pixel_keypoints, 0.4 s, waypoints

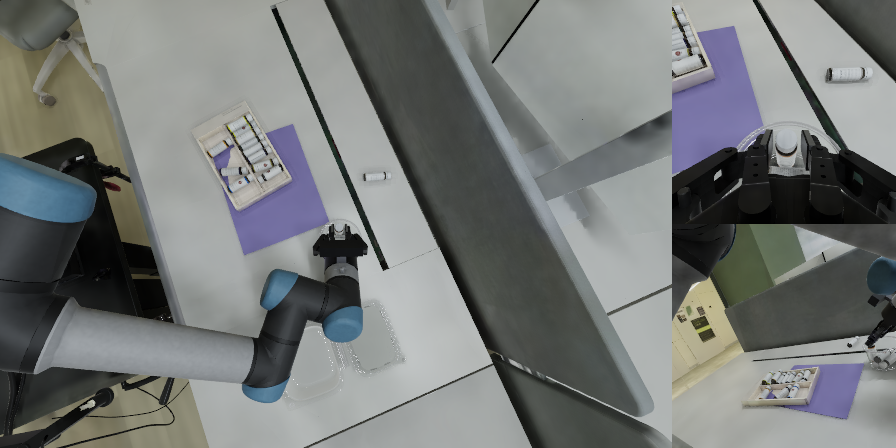R 9 18 809, -2 -60 80, 100 -2 1, 28. Camera 887, 0 -17 -99

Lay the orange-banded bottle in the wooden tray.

R505557500499510500507510500
